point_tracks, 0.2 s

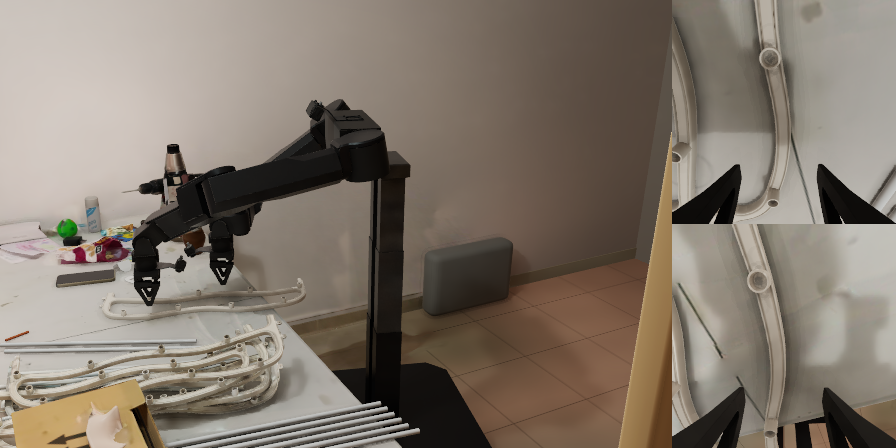R -333 157 2053, 0 94 35, -11 -35 93, 55. L -514 202 1916, 0 94 35, 23 34 -91, 55. Base. Camera 910, 0 -94 -34
0: (220.9, 239.3, 2.012)
1: (222.8, 282.5, 2.019)
2: (223.9, 271.9, 2.088)
10: (145.5, 257.4, 1.874)
11: (149.3, 303.5, 1.882)
12: (149.7, 291.6, 1.951)
base: (0.000, 0.000, 0.000)

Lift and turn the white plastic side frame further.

0: (221.2, 239.4, 2.010)
1: (223.2, 282.7, 2.017)
2: (224.1, 272.0, 2.087)
10: (145.5, 257.6, 1.874)
11: (149.3, 303.9, 1.881)
12: (149.8, 291.8, 1.951)
